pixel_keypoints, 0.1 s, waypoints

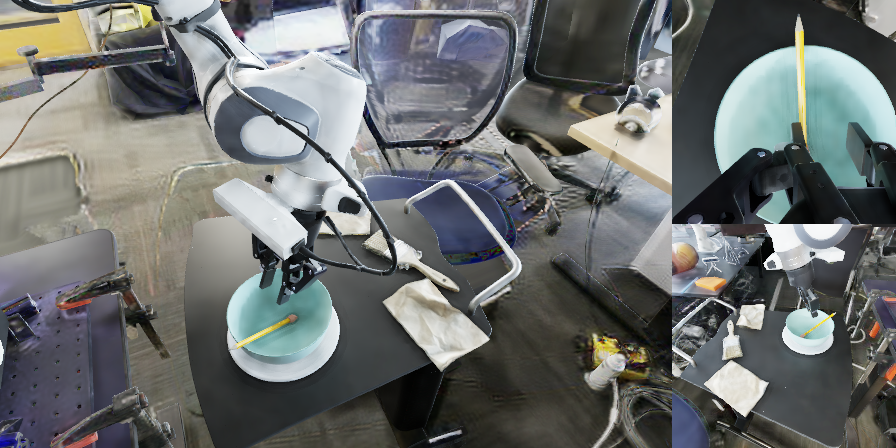R -94 100 666, -28 82 49, -72 -52 46, 35. Camera 654, 0 -73 -68

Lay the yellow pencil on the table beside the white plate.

R463491542454607510431583506
